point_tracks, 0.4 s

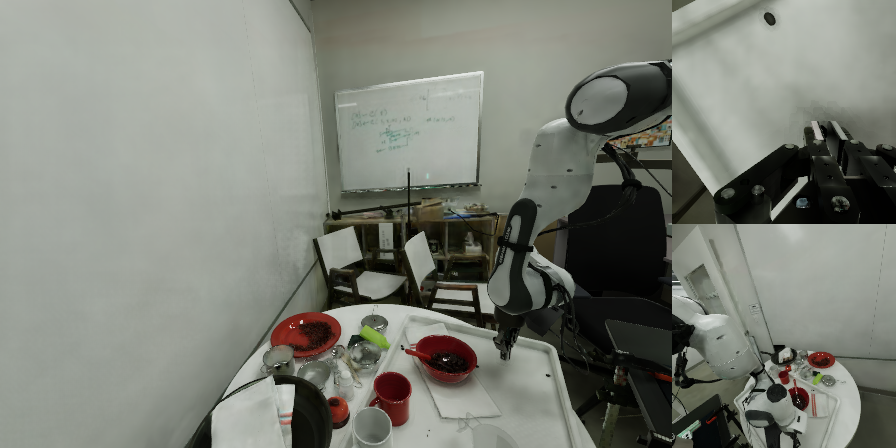R 493 382 778, 6 97 25, -81 20 -55, 7. Camera 632, -8 -97 -24
0: (509.0, 318.8, 0.749)
1: (507.1, 352.8, 0.786)
2: (502.8, 357.1, 0.771)

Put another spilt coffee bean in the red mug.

0: (505.6, 320.0, 0.690)
1: (504.2, 357.9, 0.723)
2: (500.6, 361.4, 0.712)
